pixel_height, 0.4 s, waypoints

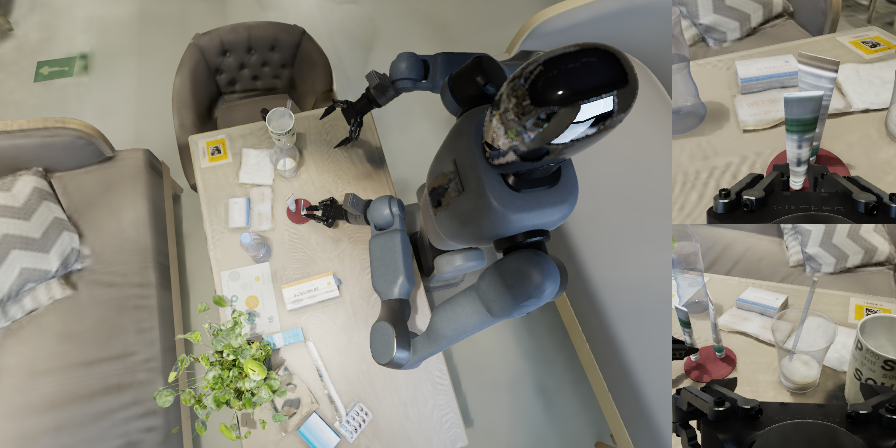R -30 1103 609, -75 57 -33, -41 -2 91, 103. L -100 1215 395, -80 57 18, 22 0 97, 17. Camera 1260, 0 96 28, 100 0 0

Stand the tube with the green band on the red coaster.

L305212045500500500493
